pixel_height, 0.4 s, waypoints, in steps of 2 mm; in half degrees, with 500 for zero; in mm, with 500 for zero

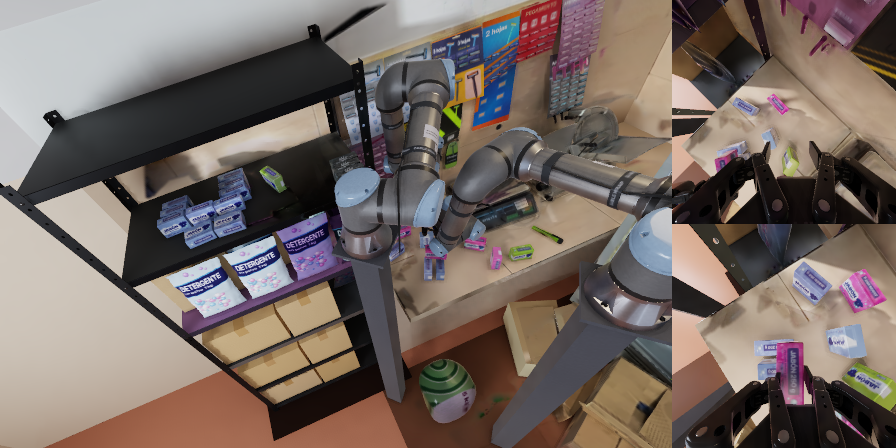R 231 1280 962, -17 99 4, 23 0 97, 37. L 202 1123 1182, -16 98 8, 44 -1 90, 63. Camera 1428, -14 72 68, 98 19 0

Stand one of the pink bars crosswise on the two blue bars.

R434250071500493500463 L421194152500501500500
